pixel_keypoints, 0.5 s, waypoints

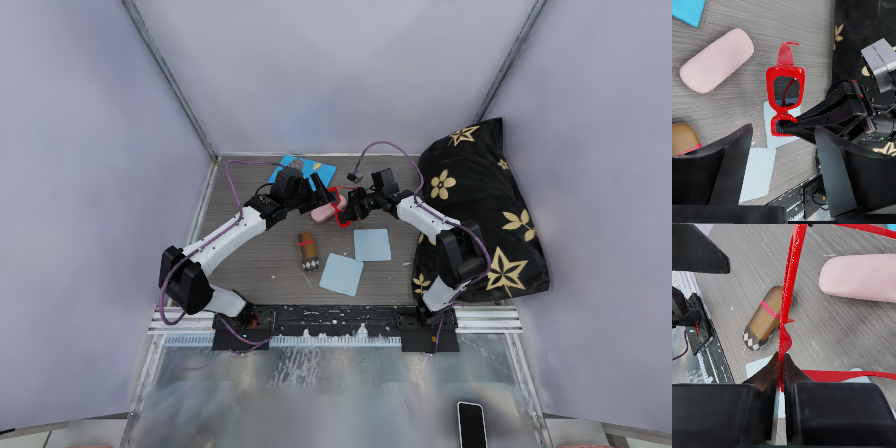R 27 -27 937, -84 10 54, 47 -35 81, 4. L -43 -78 885, 49 -30 82, 77 -28 -57, 68. Camera 954, -1 -50 -87

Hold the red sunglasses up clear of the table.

R539482502507490507508488498 L465479501496460505478471498
